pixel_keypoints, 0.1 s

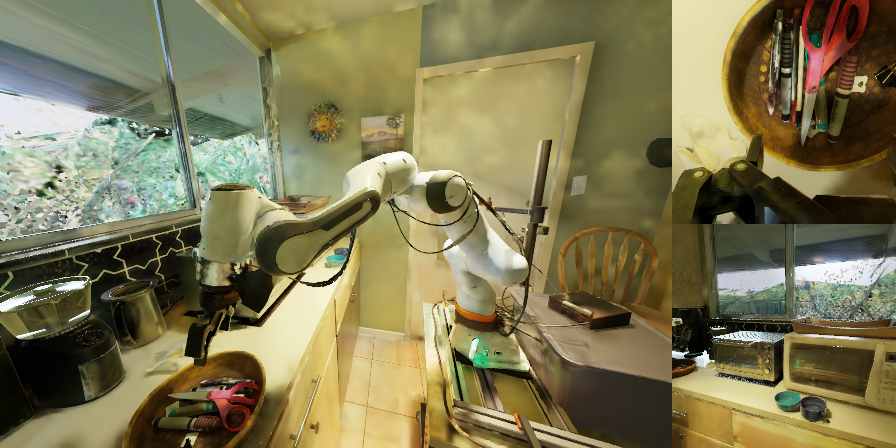R -262 260 442, -24 95 22, 2 23 -97, 89. Camera 733, -3 -98 -22

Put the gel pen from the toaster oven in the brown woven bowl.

R388605503393654495368711509
